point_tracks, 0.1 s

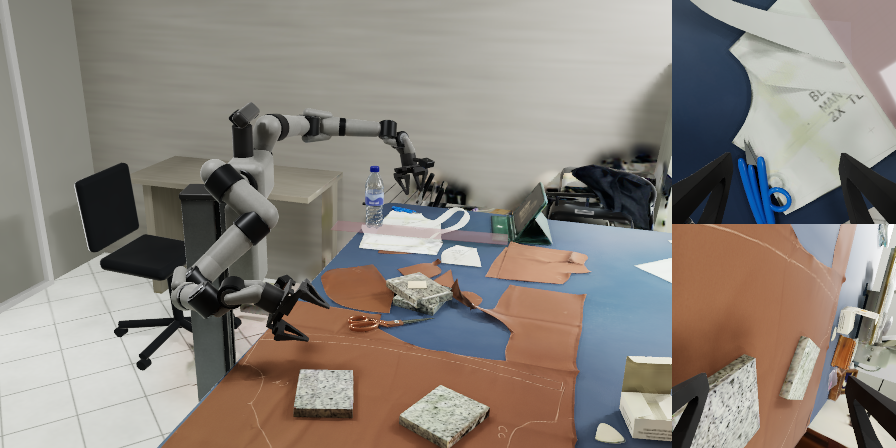R -47 213 1402, 86 48 16, 50 -81 -30, 90. L 282 -123 2321, 18 98 9, -80 20 -57, 66. Base. Camera 793, 0 -94 -34
0: (266.0, 296.3, 1.383)
1: (302.2, 340.3, 1.419)
2: (326.9, 302.0, 1.385)
10: (408.3, 157.3, 2.310)
11: (405.1, 192.1, 2.296)
12: (422.5, 188.0, 2.345)
base: (0.000, 0.000, 0.000)

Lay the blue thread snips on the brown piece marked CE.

10: (405.6, 157.9, 2.323)
11: (402.9, 192.6, 2.310)
12: (420.0, 188.2, 2.361)
base: (0.000, 0.000, 0.002)
